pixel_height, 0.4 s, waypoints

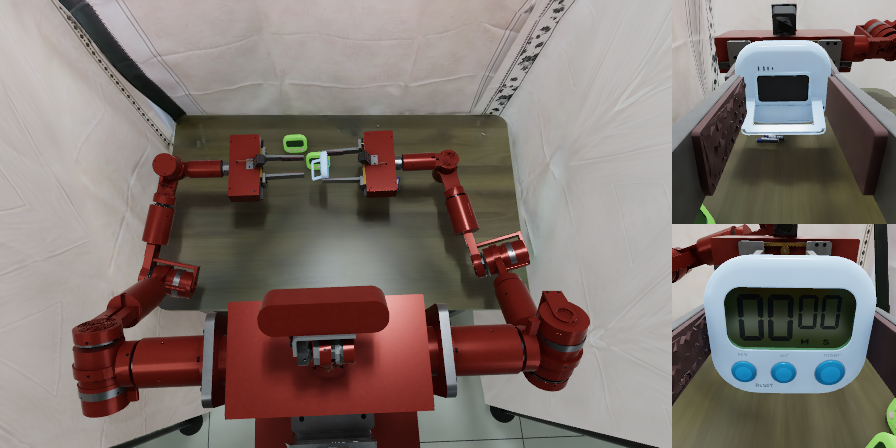R -30 1017 476, -100 5 -3, -3 1 100, 69. L -100 1005 471, 100 3 4, 4 0 -100, 38. Camera 1202, -1 95 30, 100 1 0

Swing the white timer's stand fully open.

R329161172486550485486 L299167197500500500499
